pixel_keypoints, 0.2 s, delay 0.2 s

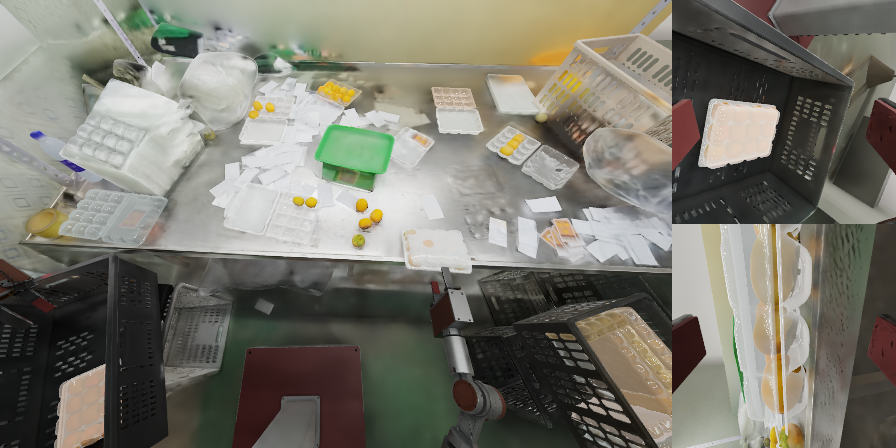R 332 174 696, 11 -74 67, -2 67 74, 84. L -765 232 555, 51 77 39, 49 12 -87, 84. Camera 764, 0 -46 -89

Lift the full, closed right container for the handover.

R607608556606543546593570551 L151589500188650507214623495
